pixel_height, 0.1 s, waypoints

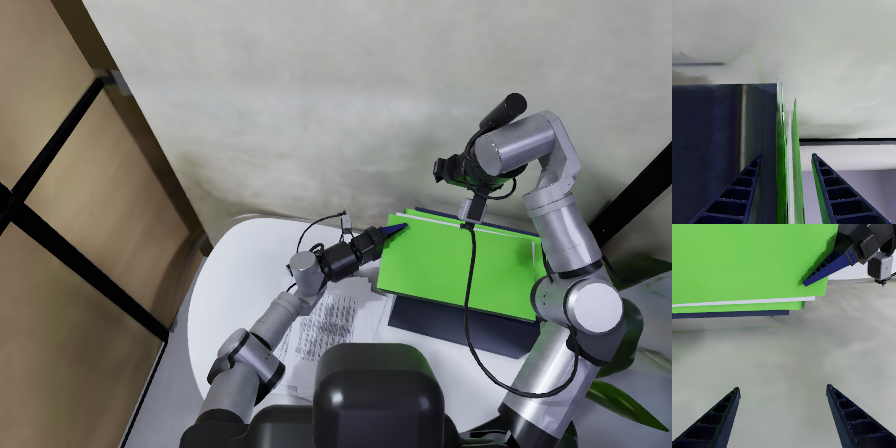R 250 811 560, -12 95 29, -97 -17 15, 69. L 169 1039 576, 85 0 53, 0 -100 -1, 41. Camera 1306, -1 87 50, 100 1 0

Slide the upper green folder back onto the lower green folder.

R454184495500500500501 L390236266499498500501
